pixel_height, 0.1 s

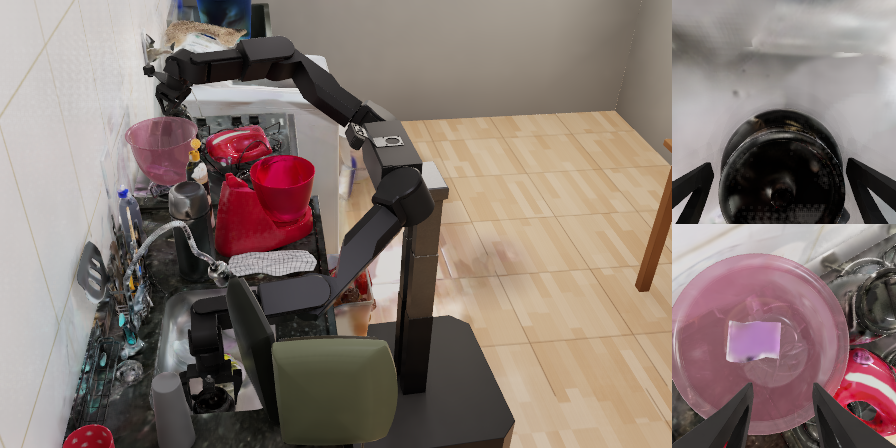R -497 913 1947, -31 93 17, 40 -4 92, 45. L -289 1285 1136, 6 94 -33, -98 0 -18, 99. Base. Camera 1317, 0 56 83, 100 0 0

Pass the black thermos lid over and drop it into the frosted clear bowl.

R170109404500500500501 L213402032500500500499 B500500500
